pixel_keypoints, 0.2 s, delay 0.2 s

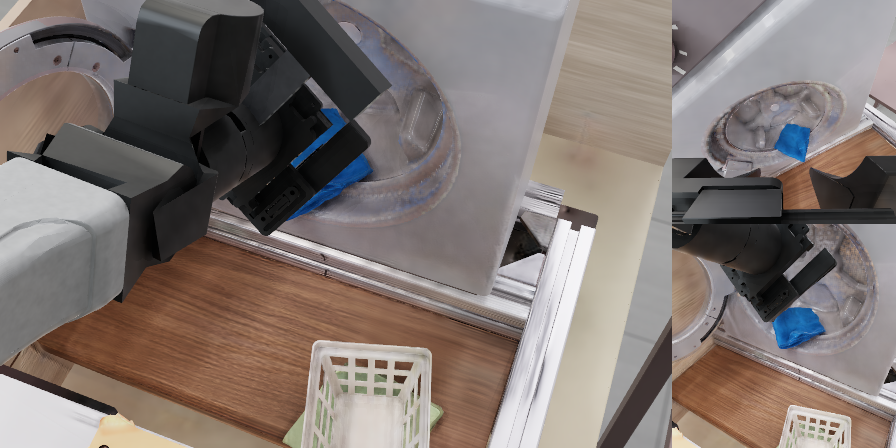R -62 -64 697, 32 -32 89, 66 75 3, 74. Camera 781, 0 -58 -81

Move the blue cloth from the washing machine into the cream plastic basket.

R341530572393373551436536571
